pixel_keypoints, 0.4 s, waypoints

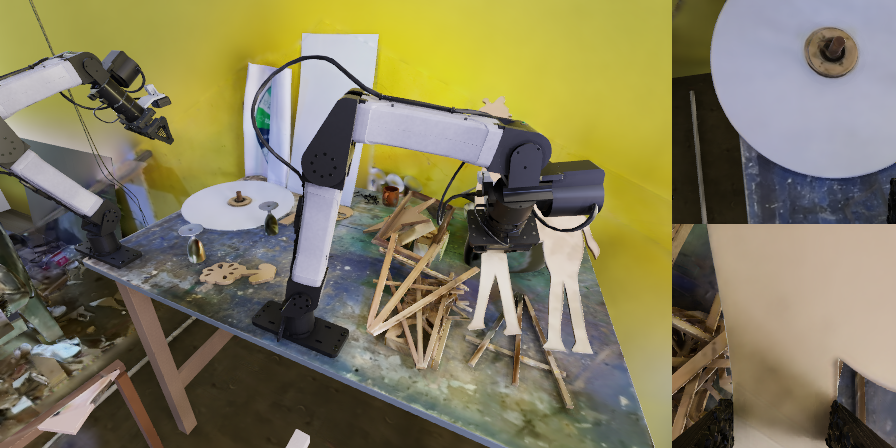R 292 43 614, 24 45 86, 97 -4 -25, 41. L -515 -253 967, 33 47 82, 82 28 -50, 92. Camera 535, 0 -87 -50

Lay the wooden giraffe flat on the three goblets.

R602455579584521535594518564 L291325500338376498315367502
